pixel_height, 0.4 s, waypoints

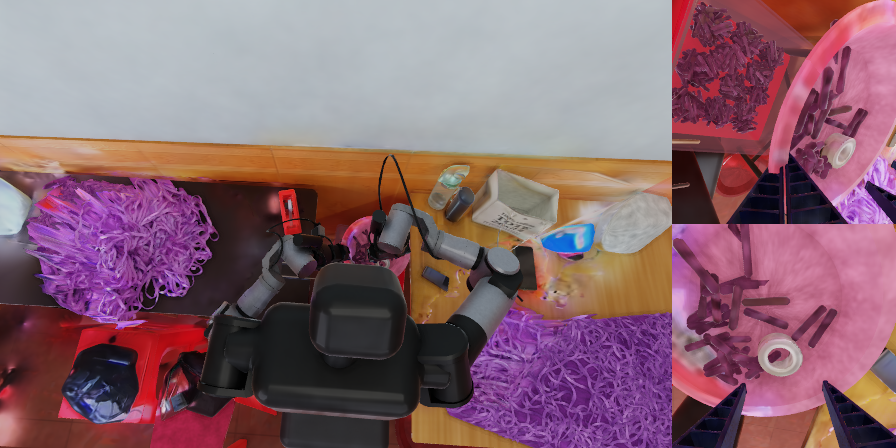R 171 1218 295, 0 100 2, 98 0 21, 65. L 46 1263 307, 54 81 21, 76 -58 29, 4. Camera 1333, 1 95 32, 100 -1 0

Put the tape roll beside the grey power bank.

R383263066502527503496 L348258070500500500496
